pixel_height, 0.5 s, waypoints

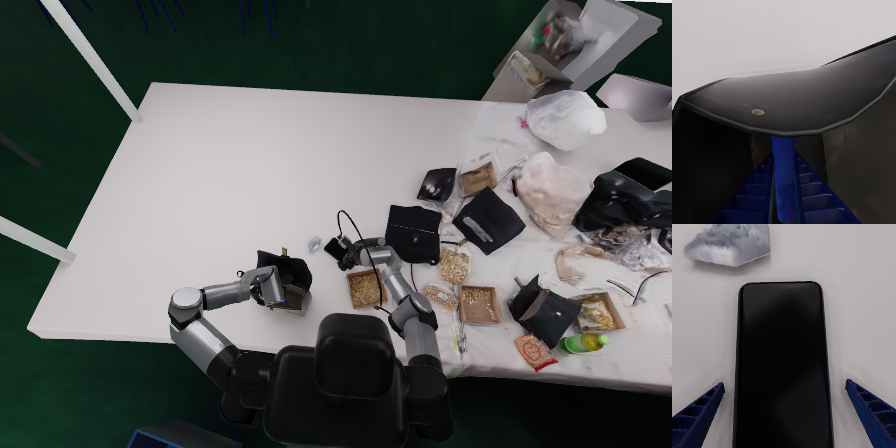R 56 1320 525, -46 80 38, 63 -1 78, 103. L -266 1272 333, -25 95 18, 45 -5 89, 18. Camera 1338, 1 89 46, 100 -1 0

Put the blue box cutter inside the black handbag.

R345255016499500500500 L269293066500500500482
